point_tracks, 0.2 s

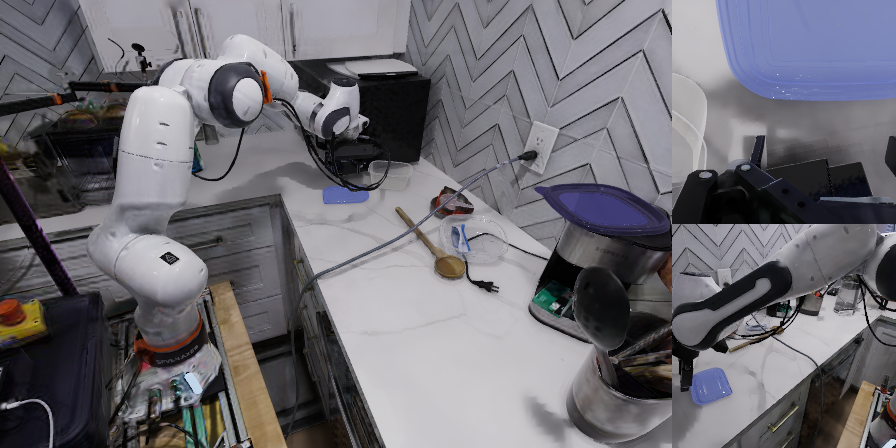R 35 -183 1184, 4 62 78, -100 7 -1, 86. Camera 582, -1 -82 -57
0: (345.3, 145.9, 1.090)
1: (360.5, 172.0, 1.184)
2: (331.0, 173.9, 1.183)

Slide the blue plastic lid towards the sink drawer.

0: (344.9, 145.0, 1.102)
1: (358.1, 170.5, 1.201)
2: (329.2, 171.8, 1.195)
